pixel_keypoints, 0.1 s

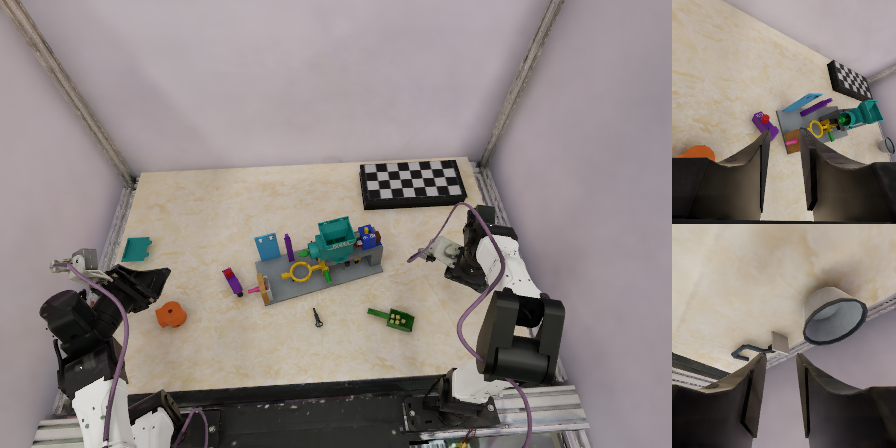R 356 146 966, 13 43 89, 45 -83 33, 33. L -373 104 815, 18 -67 72, 81 -31 -49, 32. Camera 983, 0 -56 -83

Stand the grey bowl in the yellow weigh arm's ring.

R657558511641594513649567511 L290647500329570502316579498
